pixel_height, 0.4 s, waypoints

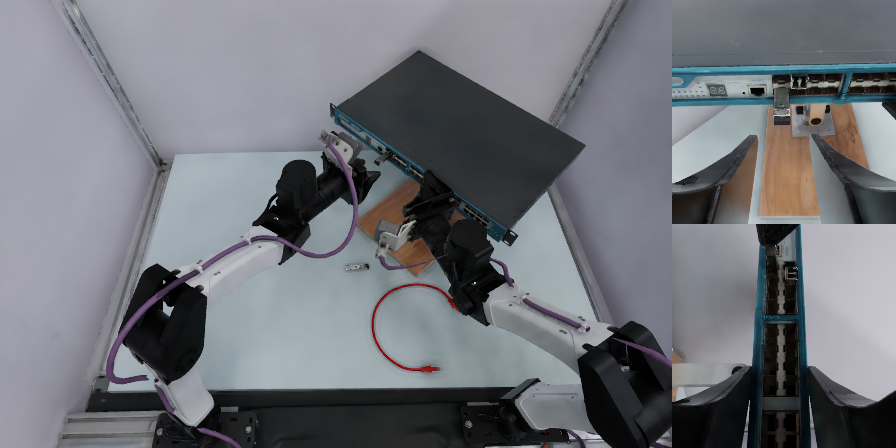R 158 632 525, -40 -4 92, 3 -100 -4, 42. L 46 626 566, 72 -1 69, 69 4 -72, 39. Camera 925, -2 83 56, 100 3 0

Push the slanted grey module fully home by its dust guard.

R425183294499500501493 L368167300500500500496
